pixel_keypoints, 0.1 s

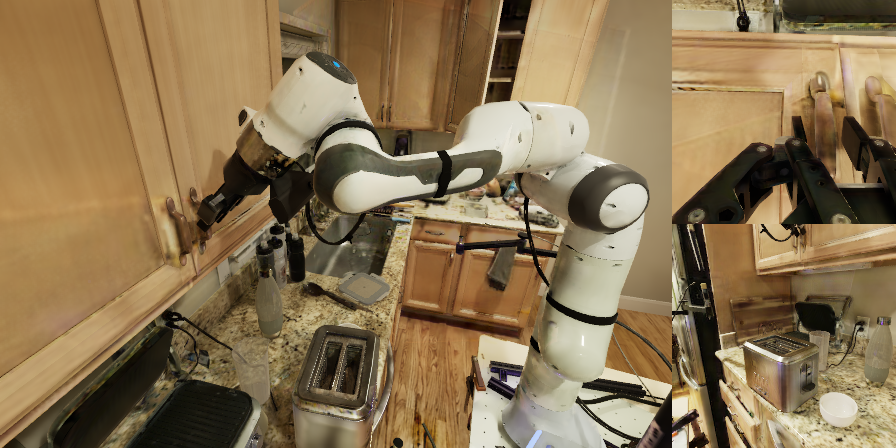R -226 -8 584, -65 57 50, -29 42 -86, 34. Camera 848, 0 -90 -43

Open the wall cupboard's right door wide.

R406432498380487492364503499
